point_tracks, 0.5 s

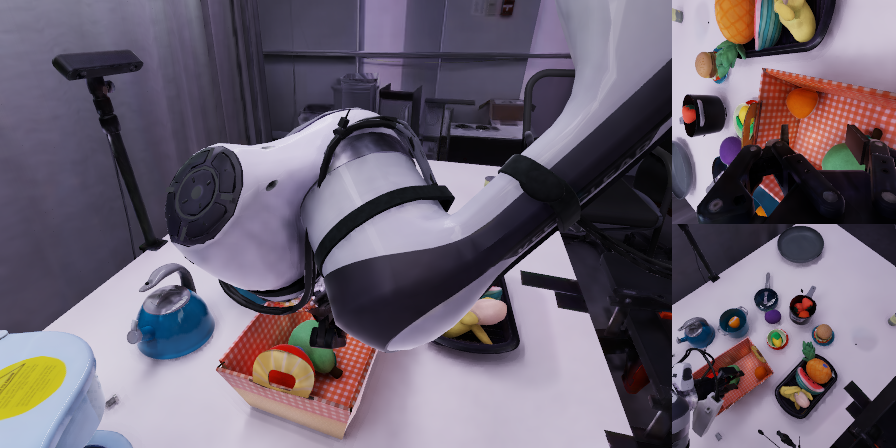R 19 111 550, 31 38 87, -11 93 -36, 61. Camera 494, -1 -87 -50
0: (319.8, 281.8, 0.445)
1: (352.4, 275.1, 0.565)
2: (346.6, 332.6, 0.536)

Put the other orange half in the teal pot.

0: (337.8, 298.3, 0.514)
1: (363.8, 286.8, 0.633)
2: (359.8, 338.3, 0.606)
